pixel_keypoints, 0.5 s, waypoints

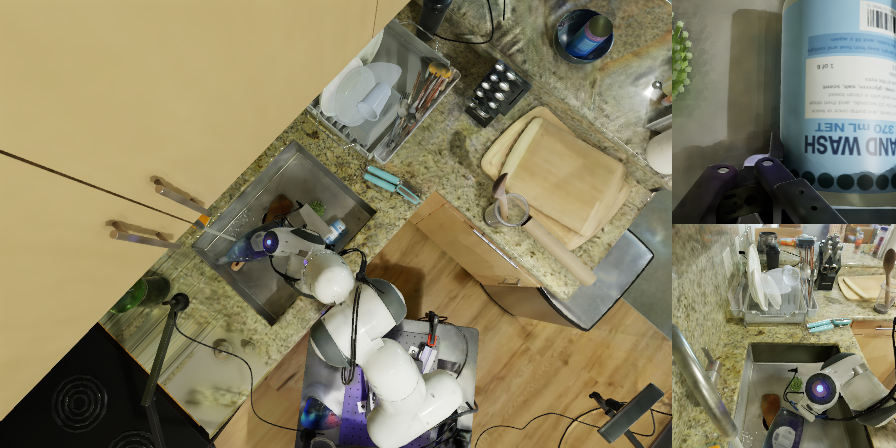R -34 59 1480, 47 2 89, 63 69 -34, 65. Camera 1504, -1 -13 -99

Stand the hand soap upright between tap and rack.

R470511414479500420485516436
